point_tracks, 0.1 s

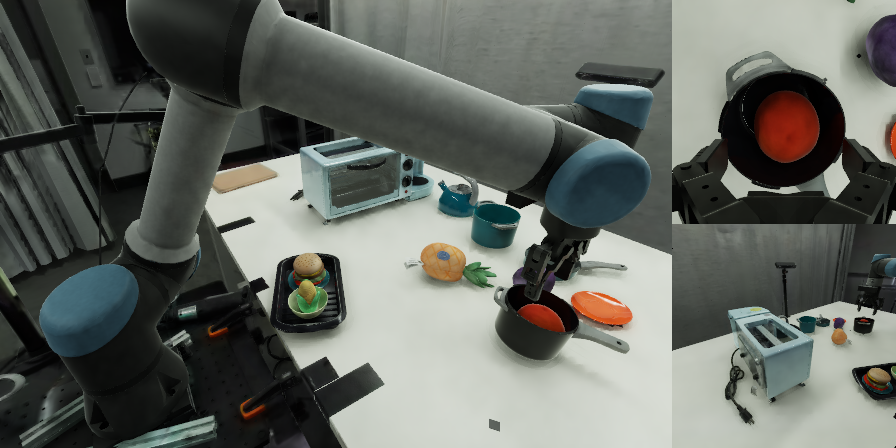R 350 99 547, 4 86 50, 85 -29 44, 80. Camera 512, -5 -87 -50
0: (570.3, 220.6, 0.487)
1: (529.7, 295.3, 0.526)
2: (564.2, 272.7, 0.569)

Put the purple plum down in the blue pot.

0: (570.8, 218.9, 0.486)
1: (530.3, 294.0, 0.524)
2: (564.8, 271.4, 0.568)
